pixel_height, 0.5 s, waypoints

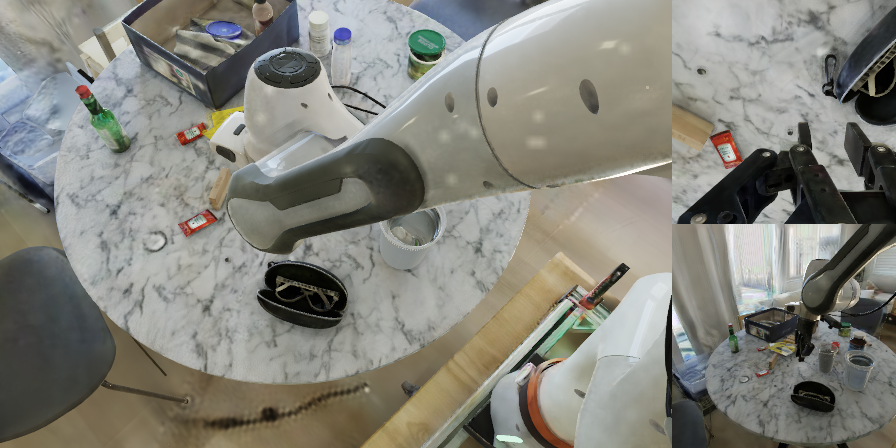R -108 688 352, -17 99 -2, 31 4 -95, 32. Camera 844, 0 89 45, 100 0 0

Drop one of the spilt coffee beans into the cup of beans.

R221245071502496481501
